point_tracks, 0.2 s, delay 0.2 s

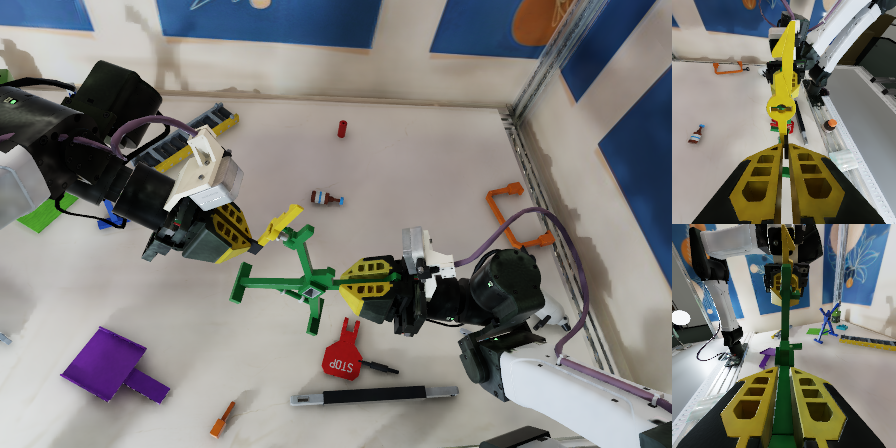R 14 76 551, -99 -15 -6, 7 -75 66, 10. L -107 22 500, 79 44 43, -5 74 -67, 3. Camera 699, 12 -53 -84
0: (440.4, 297.5, 0.559)
1: (346.6, 294.7, 0.541)
2: (347.8, 274.7, 0.561)
10: (138.5, 193.7, 0.449)
11: (240.2, 251.1, 0.492)
12: (244.2, 235.2, 0.508)

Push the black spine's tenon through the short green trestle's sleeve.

0: (439.8, 297.5, 0.559)
1: (346.2, 290.4, 0.545)
2: (347.2, 277.1, 0.558)
10: (141.7, 195.3, 0.449)
11: (242.5, 252.5, 0.494)
12: (246.0, 238.9, 0.508)
